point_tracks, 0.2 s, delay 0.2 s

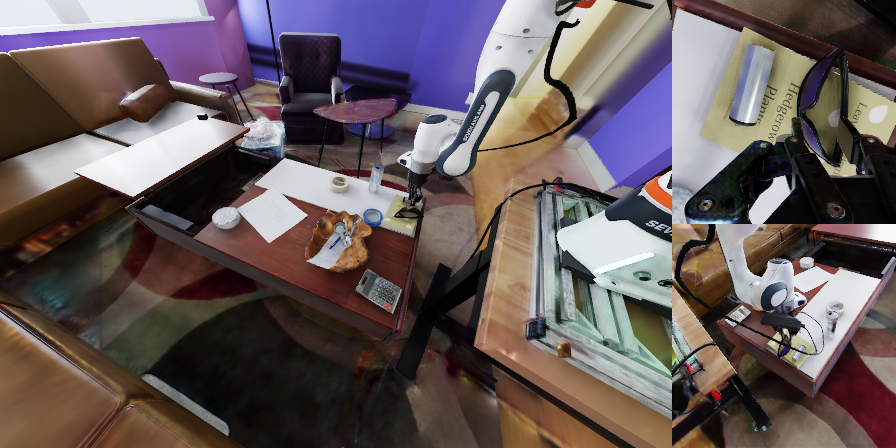R 334 -102 856, 11 65 75, -6 76 -65, 35. Camera 686, 4 -65 -76
0: (417.7, 178.3, 0.765)
1: (410.8, 196.6, 0.873)
2: (413.2, 205.2, 0.838)

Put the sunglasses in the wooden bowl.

0: (414.5, 185.2, 0.797)
1: (408.2, 201.9, 0.905)
2: (410.3, 210.5, 0.870)
